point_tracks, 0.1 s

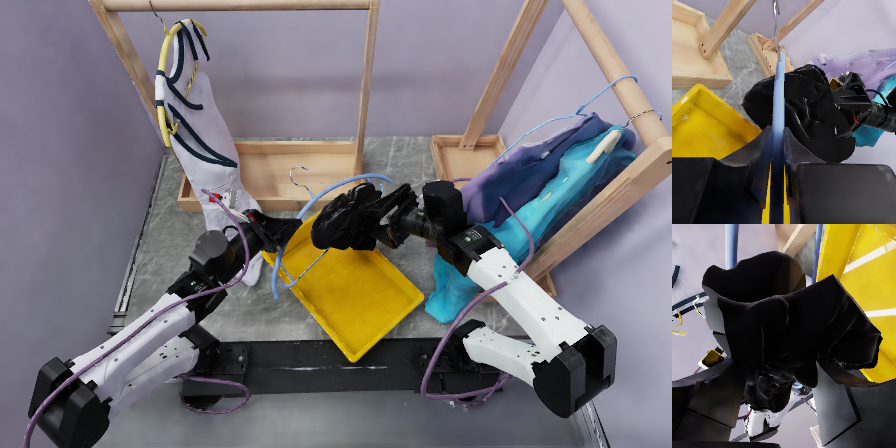R 72 -11 820, -66 -26 70, 32 75 58, 58. L -95 -5 801, 62 -67 41, 53 -2 -85, 11. Camera 952, 1 -52 -86
0: (410.8, 233.8, 0.736)
1: (362.9, 205.5, 0.798)
2: (372.4, 231.9, 0.843)
10: (254.2, 260.6, 0.752)
11: (296.0, 221.6, 0.788)
12: (289.9, 221.9, 0.814)

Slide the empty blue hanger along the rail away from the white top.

0: (411.3, 232.4, 0.732)
1: (364.9, 207.5, 0.797)
2: (368.9, 220.5, 0.823)
10: (253.5, 255.5, 0.732)
11: (295.4, 215.2, 0.769)
12: (291.0, 214.8, 0.785)
